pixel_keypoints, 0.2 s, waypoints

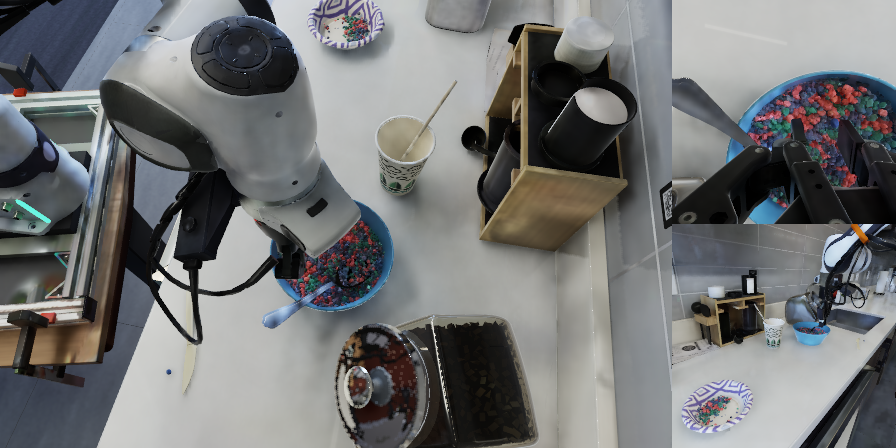R -51 38 607, 3 45 89, 2 -89 45, 31. Camera 651, -1 -45 -90

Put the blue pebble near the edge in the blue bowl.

R403507454421592463425542461
